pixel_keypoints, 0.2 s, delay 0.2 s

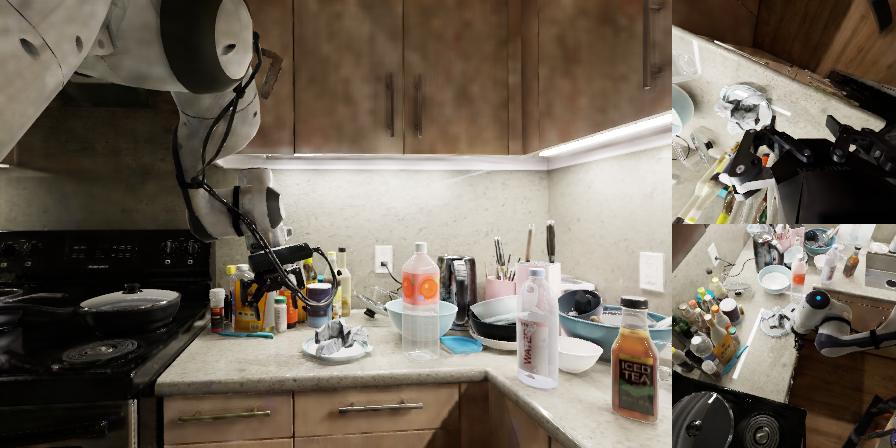R -141 216 827, 12 97 20, -88 20 -43, 88. Camera 360, -1 -100 0

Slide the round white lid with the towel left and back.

R435554507463615507423634514
